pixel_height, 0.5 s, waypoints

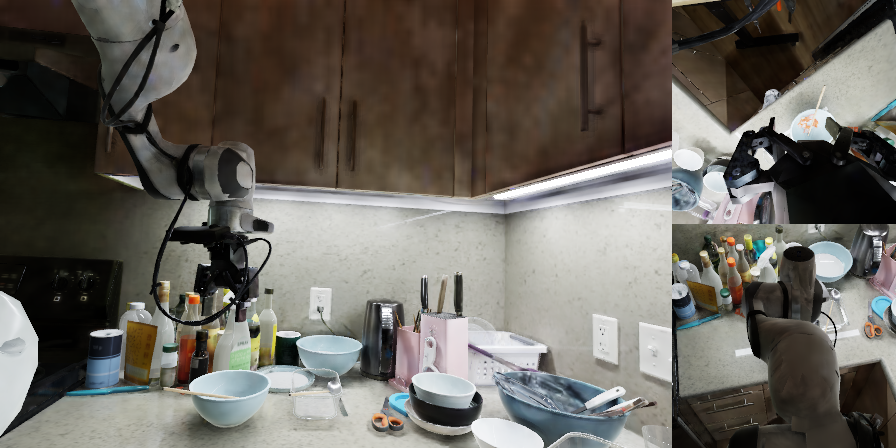R -214 145 692, 0 100 -4, -87 2 49, 88. Camera 404, 0 -8 100, 100 -5 0

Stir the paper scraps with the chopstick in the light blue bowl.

R199328230505501500500
